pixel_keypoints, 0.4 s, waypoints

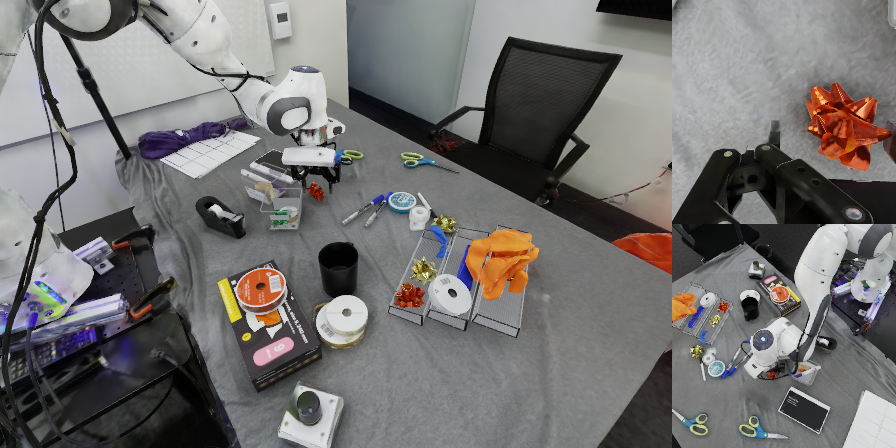R -54 -99 996, 5 74 67, -98 -9 17, 76. Camera 617, -5 -74 -67

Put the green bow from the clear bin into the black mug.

R475365448489425454470422450
